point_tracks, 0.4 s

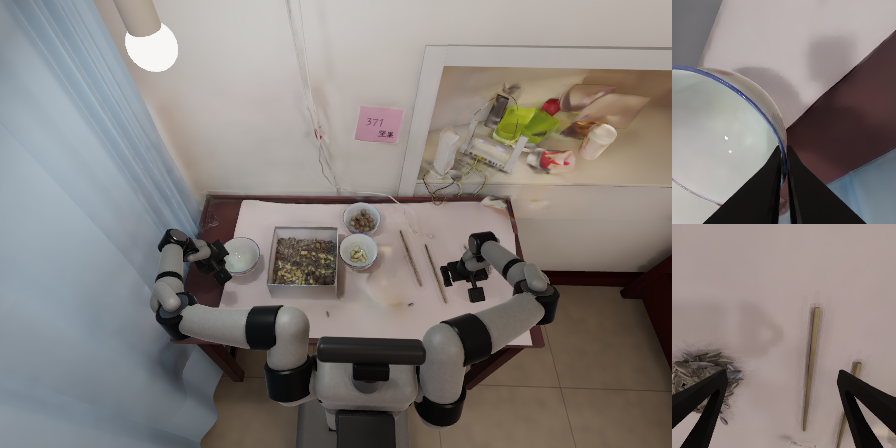R 406 189 1328, 2 55 84, -98 16 -8, 89. L -376 137 1329, 17 43 89, -79 60 -14, 5. Camera 1300, -1 -55 -83
0: (468.6, 264.6, 1.228)
1: (475.0, 278.6, 1.333)
2: (443.2, 284.3, 1.323)
10: (205.5, 252.1, 1.222)
11: (218.9, 267.8, 1.327)
12: (225.1, 263.2, 1.330)

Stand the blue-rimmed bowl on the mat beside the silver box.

0: (468.6, 264.5, 1.228)
1: (475.0, 278.6, 1.333)
2: (443.2, 284.2, 1.323)
10: (210.0, 259.9, 1.264)
11: (223.5, 274.0, 1.369)
12: (228.3, 270.3, 1.372)
